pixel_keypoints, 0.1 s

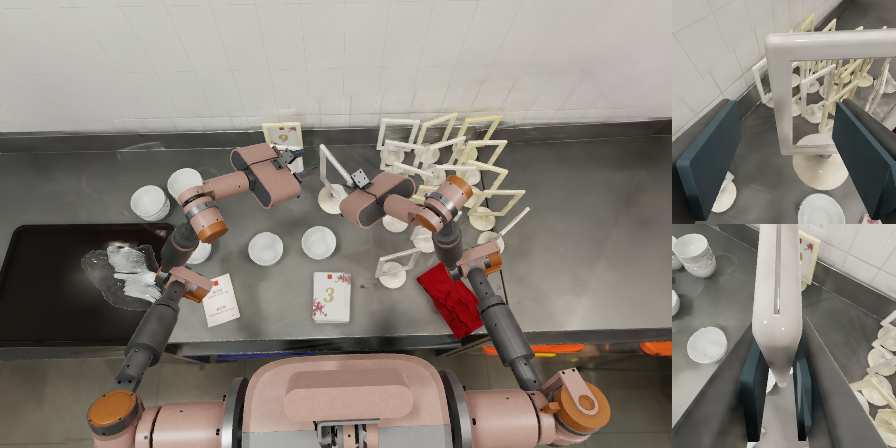R 33 -87 954, -45 -28 85, 79 -56 23, 10. L -72 -144 945, 66 -32 68, 60 77 -22, 46. Camera 1277, 0 -39 -92

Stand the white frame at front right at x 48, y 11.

R541462500511448501517442499 L429427500478426499460391501
